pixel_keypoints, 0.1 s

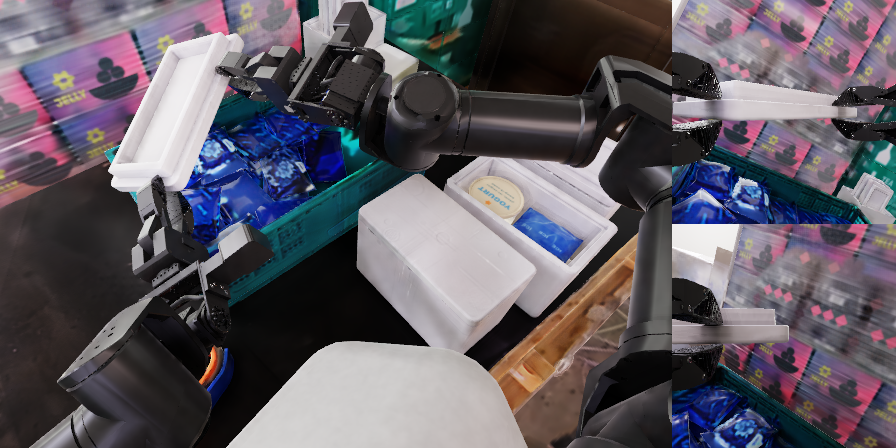R -173 -234 678, -77 -27 58, 44 43 79, 19. L -252 -57 629, -32 -75 58, 46 42 79, 19. Camera 804, 0 -61 -79

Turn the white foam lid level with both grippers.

R453306533394276522403298514 L336534490335447487322429495
